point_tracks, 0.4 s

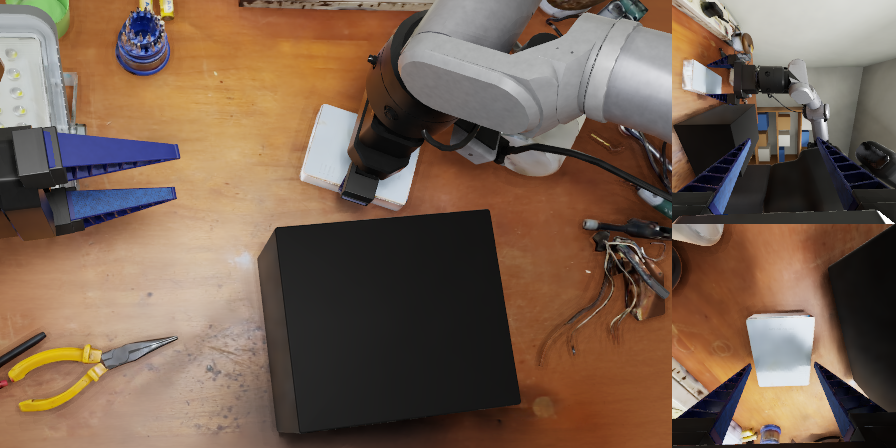R 23 -80 873, -20 23 95, -26 92 -28, 93. L -122 -36 586, 95 -17 25, 21 -23 -95, 98. Camera 847, 20 -23 -95
0: (387.4, 106.7, 0.758)
1: (371.3, 100.6, 0.888)
2: (343.8, 197.2, 0.857)
10: (-16.5, 201.6, 0.556)
11: (164.0, 146.1, 0.530)
12: (162.6, 195.5, 0.642)

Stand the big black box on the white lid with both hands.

0: (398.1, 92.5, 0.727)
1: (380.9, 84.7, 0.858)
2: (350.4, 192.3, 0.824)
10: (-16.4, 201.7, 0.556)
11: (164.2, 146.1, 0.530)
12: (162.6, 195.8, 0.643)
